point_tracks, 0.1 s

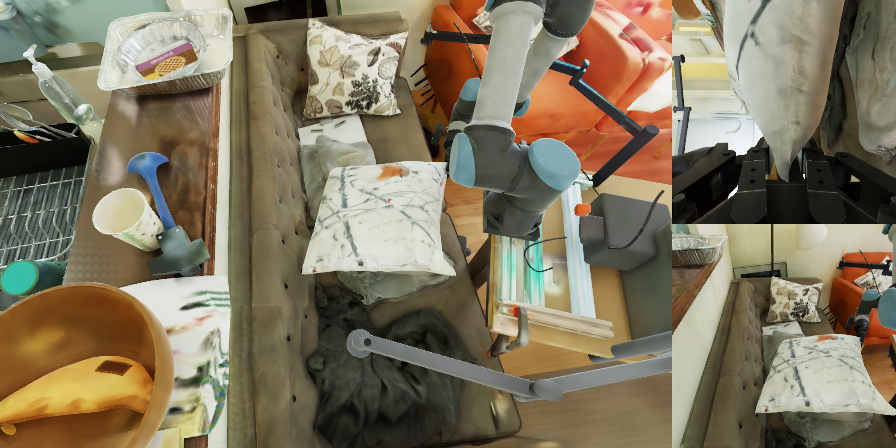R 382 -181 1176, -33 87 -37, 3 40 92, 20. Camera 1199, 0 -49 -87
0: (454.5, 143.9, 1.220)
1: (448.9, 168.1, 1.158)
2: (445.7, 174.4, 1.195)

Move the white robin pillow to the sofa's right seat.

0: (456.2, 143.3, 1.222)
1: (446.9, 168.0, 1.171)
2: (445.3, 171.2, 1.189)
